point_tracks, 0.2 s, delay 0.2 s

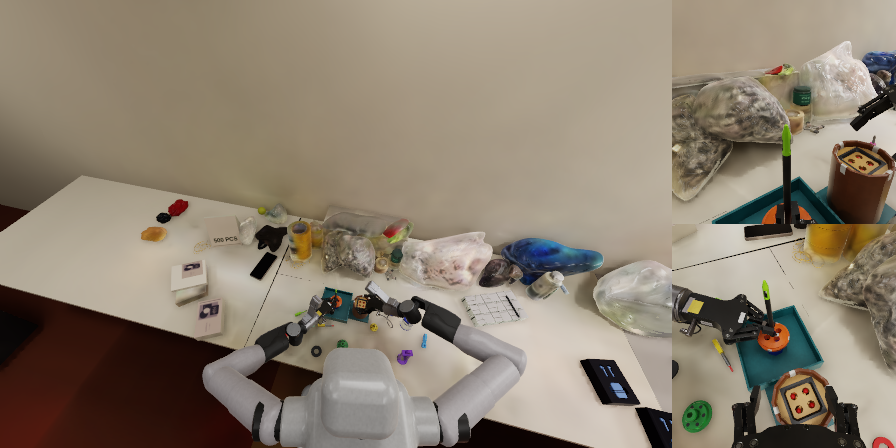R 122 363 1169, -63 11 77, 57 -60 56, 70. L -5 369 1238, 66 -36 66, 73 53 -44, 7. Camera 1269, 2 -65 -76
0: (382.6, 306.1, 1.077)
1: (357.4, 310.3, 1.143)
2: (367.4, 295.2, 1.194)
10: (317.7, 314.1, 1.159)
11: (337.1, 301.3, 1.232)
12: (333.0, 297.7, 1.244)

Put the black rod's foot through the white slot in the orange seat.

0: (384.5, 302.4, 1.105)
1: (359.6, 307.4, 1.168)
2: (368.5, 292.1, 1.220)
10: (317.7, 314.1, 1.159)
11: (336.5, 300.8, 1.233)
12: (333.6, 298.2, 1.242)
